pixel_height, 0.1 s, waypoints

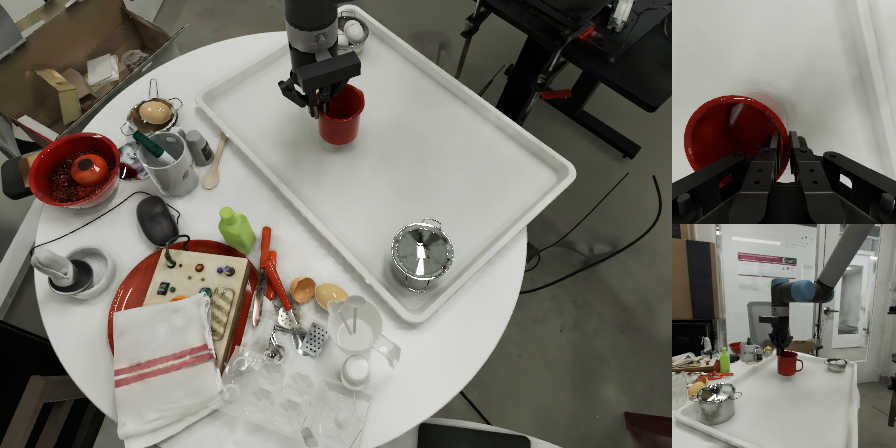R -38 625 555, 1 100 0, -93 1 -37, 9. Camera 739, -1 89 45, 100 1 0

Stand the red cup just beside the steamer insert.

R343062154500501500491
